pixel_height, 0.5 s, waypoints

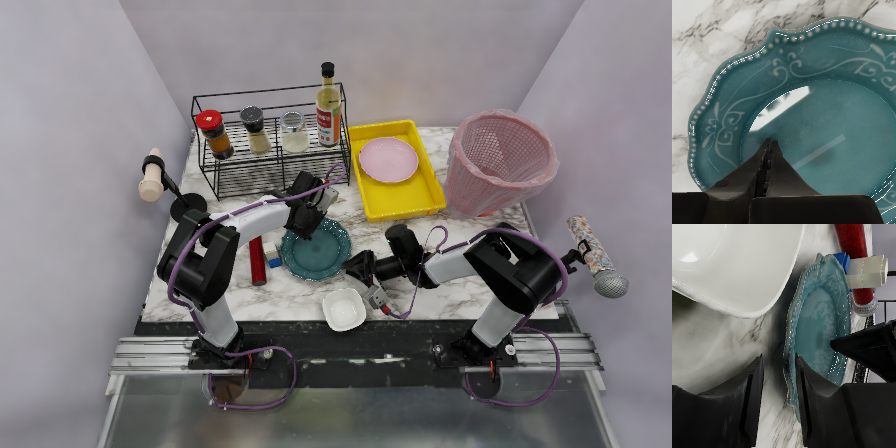R 35 827 324, -90 43 -12, -44 -84 32, 28. L -79 824 435, 24 91 33, 81 0 -59, 0. Camera 852, 0 87 49, 100 0 0

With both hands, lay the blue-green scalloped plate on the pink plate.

R343266022504502500499 L309235022500500500500
